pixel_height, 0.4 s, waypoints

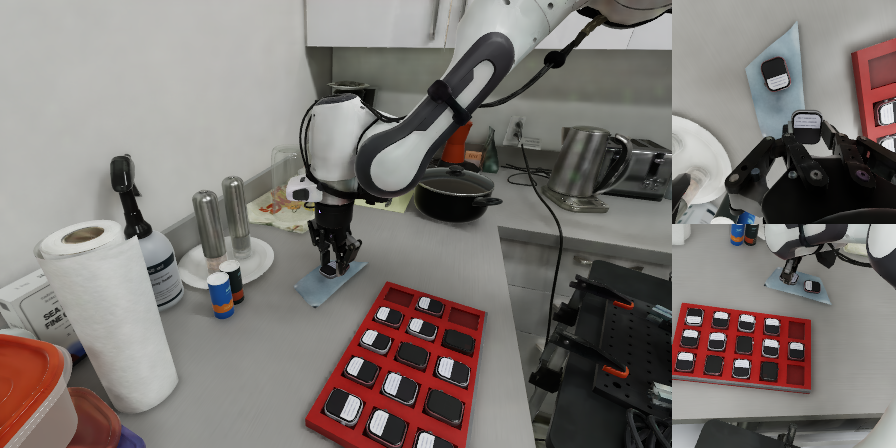R -1 411 569, 0 100 3, 71 2 -71, 41. Camera 483, 1 48 88, 100 -2 0

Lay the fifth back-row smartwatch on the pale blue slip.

R317274041497463500460
